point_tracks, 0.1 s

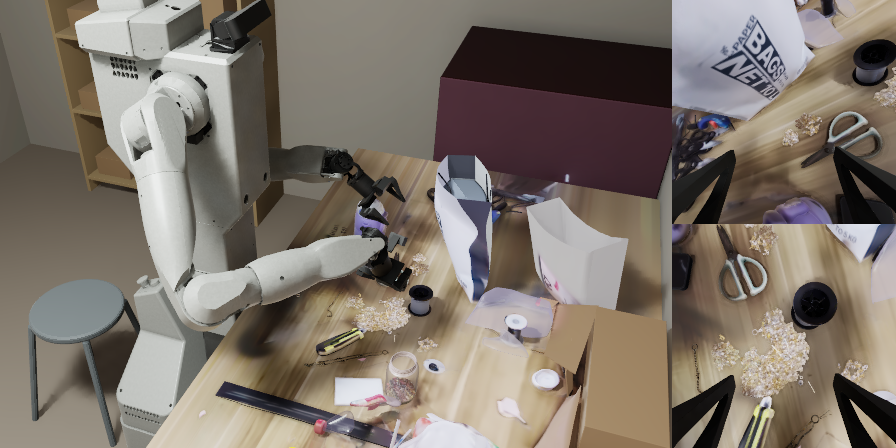R 141 154 1903, 28 50 82, 82 33 -47, 89. L 170 -39 2101, 75 64 15, -57 75 -34, 90. Camera 1347, 0 -83 -56
0: (378.6, 261.3, 1.804)
1: (371.6, 274.2, 1.929)
2: (406.4, 289.3, 1.877)
10: (363.4, 184.3, 2.083)
11: (383.6, 224.6, 2.082)
12: (403.7, 197.0, 2.120)

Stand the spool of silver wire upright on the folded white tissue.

0: (408.4, 253.2, 1.842)
1: (391.1, 274.5, 1.952)
2: (429.9, 283.0, 1.920)
10: (362.7, 184.4, 2.084)
11: (382.9, 224.7, 2.084)
12: (403.0, 197.2, 2.121)
